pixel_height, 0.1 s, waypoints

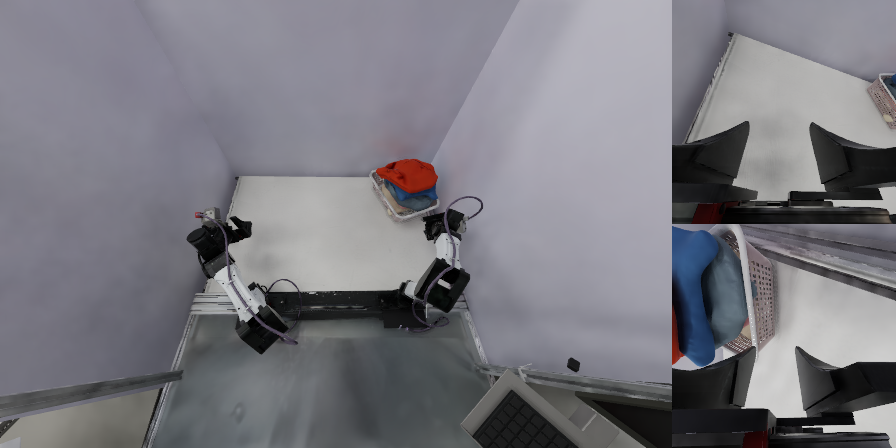R 449 823 505, 24 69 68, 28 62 -73, 56. L -372 726 430, 2 26 96, 94 -32 7, 88. Camera 957, 2 85 52, 100 -3 0

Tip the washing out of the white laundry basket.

R427224140502501499499 L239225231500500501500
